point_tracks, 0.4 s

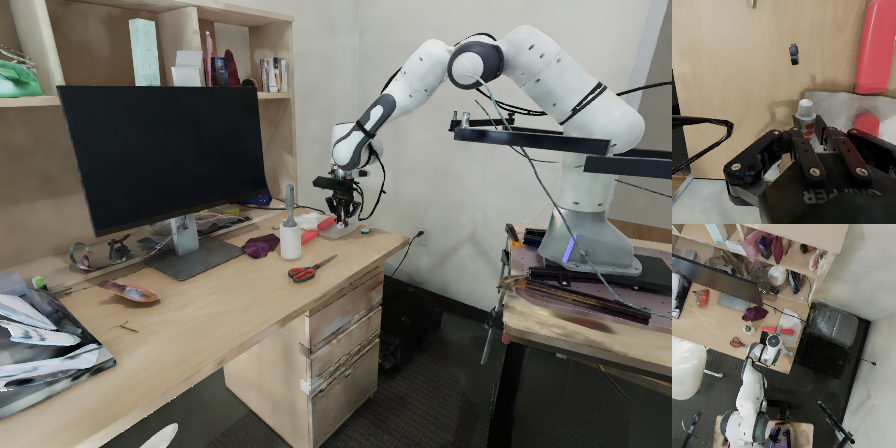R 23 -4 1306, -1 93 36, -84 -21 50, 23. Camera 521, 0 -93 -36
0: (343.2, 190.4, 1.262)
1: (347.7, 224.1, 1.295)
2: (337.4, 221.6, 1.316)

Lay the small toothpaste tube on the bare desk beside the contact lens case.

0: (343.0, 190.2, 1.262)
1: (345.2, 223.3, 1.300)
2: (340.4, 222.2, 1.310)
